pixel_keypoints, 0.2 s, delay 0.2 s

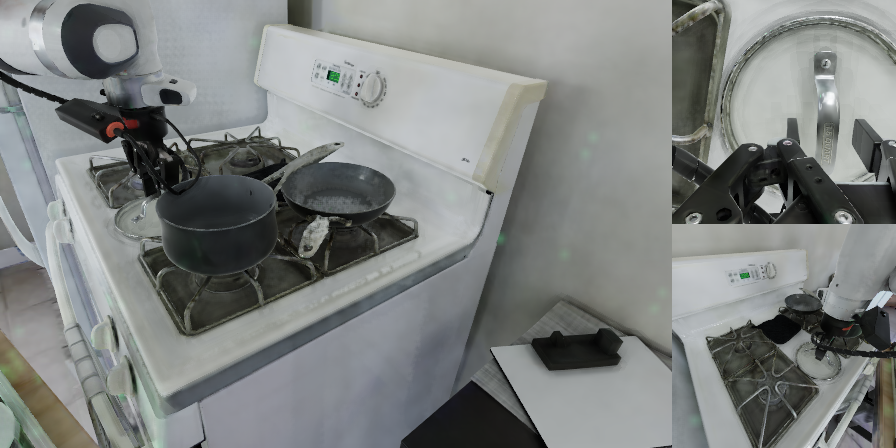R -321 -51 737, -4 85 52, -78 -36 52, 45. Camera 437, 5 -85 -52

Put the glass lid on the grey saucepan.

R312362506336467505316450505
